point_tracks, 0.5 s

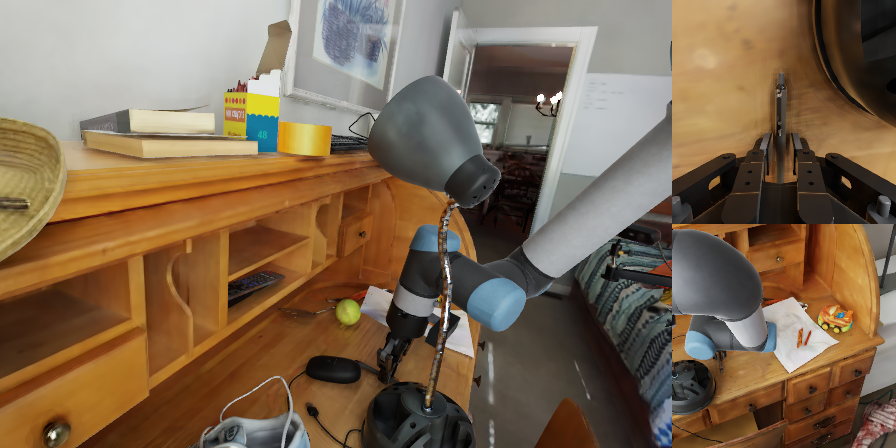R 102 287 713, -24 91 34, -58 15 -80, 18. Camera 645, 10 -96 -26
0: (406.7, 320.6, 0.672)
1: (392.6, 366.3, 0.728)
2: (383.5, 375.5, 0.698)

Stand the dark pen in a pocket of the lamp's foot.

0: (407.6, 319.9, 0.670)
1: (391.4, 367.8, 0.720)
2: (386.6, 372.6, 0.704)
